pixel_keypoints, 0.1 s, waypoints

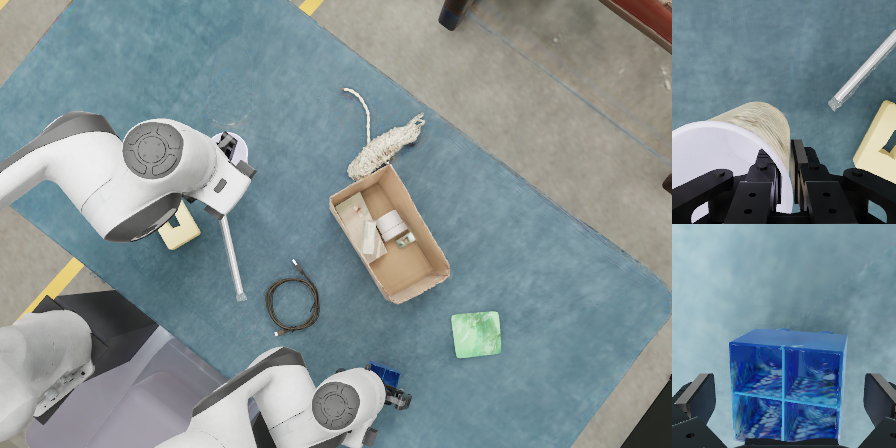R 83 319 1228, 26 16 95, -91 -29 29, 85. L -199 -90 1057, 5 -1 100, -60 80 4, 7. Camera 1307, 0 -7 -100

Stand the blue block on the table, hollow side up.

R525750466566757468512725470 L365412500378433500389411500
